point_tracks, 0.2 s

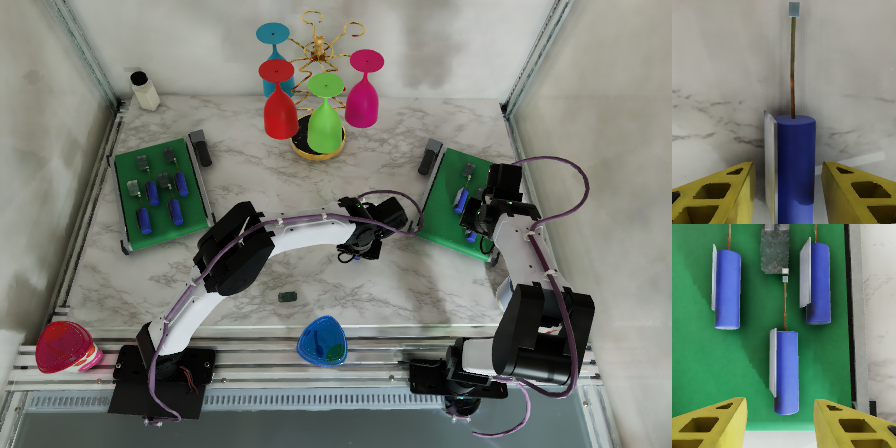R 326 -5 975, 14 3 99, 91 38 -14, 34. L 54 54 1043, 4 19 98, 97 22 -8, 34. Camera 946, 3 -49 -87
0: (491.3, 219.8, 0.856)
1: (468.4, 217.2, 0.979)
2: (491.4, 226.3, 0.971)
10: (359.4, 238.8, 0.925)
11: (369.4, 248.9, 1.041)
12: (347.6, 243.9, 1.045)

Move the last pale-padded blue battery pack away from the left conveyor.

0: (491.3, 219.7, 0.856)
1: (468.5, 217.2, 0.979)
2: (491.3, 226.2, 0.971)
10: (359.3, 238.2, 0.922)
11: (369.4, 248.4, 1.038)
12: (347.5, 243.4, 1.042)
